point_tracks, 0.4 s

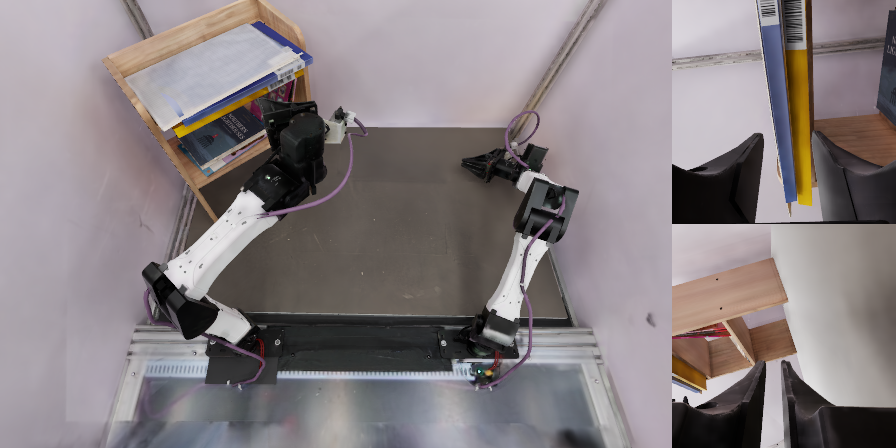R 426 -202 1098, -75 -43 51, 7 71 70, 11. L -138 -230 680, -32 -80 51, 1 54 84, 35. Camera 938, -2 -48 -88
0: (502.8, 175.2, 1.037)
1: (467.2, 158.0, 1.087)
2: (465.2, 166.0, 1.109)
10: (281.7, 151.0, 0.618)
11: (270.0, 121.1, 0.703)
12: (265.1, 98.7, 0.656)

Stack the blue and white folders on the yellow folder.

done
